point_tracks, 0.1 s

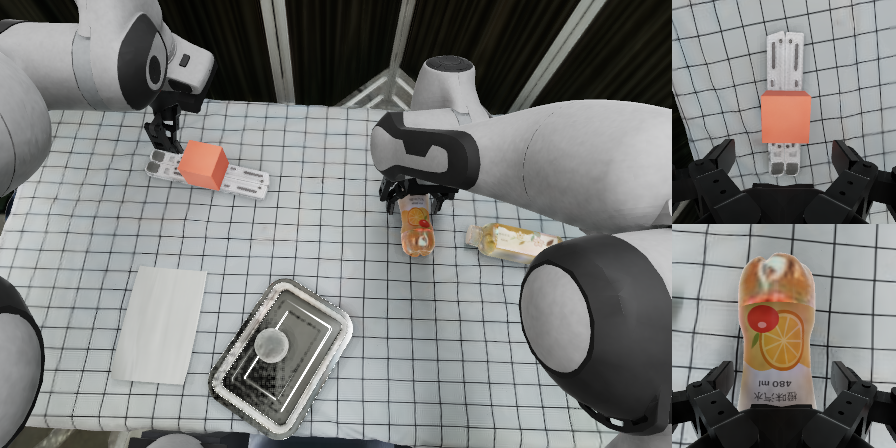R 159 -30 883, -3 63 77, -100 2 -5, 85. L -271 -172 767, -2 36 93, -23 91 -36, 85. Camera 845, 2 -36 -93
0: (423.2, 166.9, 0.790)
1: (437.5, 209.1, 0.885)
2: (387.4, 210.0, 0.880)
10: (162.0, 84.0, 0.656)
11: (175.4, 152.9, 0.749)
12: (195.9, 105.0, 0.786)

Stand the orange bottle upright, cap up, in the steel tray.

0: (425.2, 166.6, 0.790)
1: (440.2, 207.5, 0.886)
2: (390.0, 208.9, 0.883)
10: (162.1, 84.0, 0.656)
11: (175.4, 153.0, 0.749)
12: (195.9, 104.9, 0.786)
